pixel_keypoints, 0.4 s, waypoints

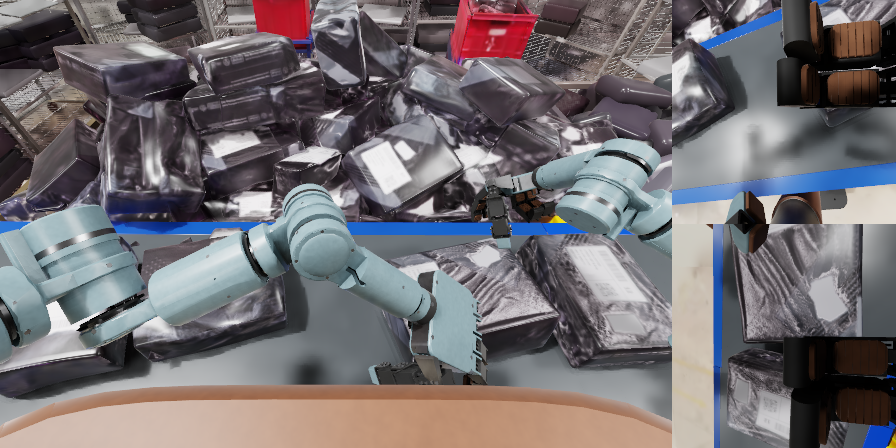R 349 19 664, 11 99 9, -39 12 -91, 144, tips -79 -43 124, -125 -203 92, -100 -216 87, -14 -82 62, 5 -92 53. L 110 206 484, -60 38 70, 79 13 60, 146, tips -81 48 121, -118 210 87, -92 222 82, -12 83 62, 8 92 53. Base. Head 0 49. Camera 723, 0 -66 -75

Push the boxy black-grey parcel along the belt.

R664427500664505504671524495t501500500i499499499m499499499r500500499l500500499 L635693543594685541526708528t501499500i500500500m500500500r500499499l500500499 B500500501 E500499
